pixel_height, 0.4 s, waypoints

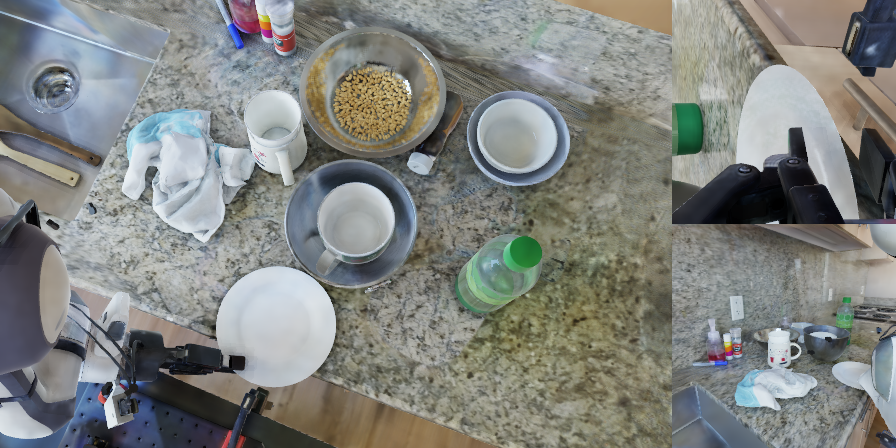R -160 963 54, 91 40 -8, -40 91 -8, 33. Camera 1145, 0 96 28, 100 0 0

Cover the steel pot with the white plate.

R236365179498500502467
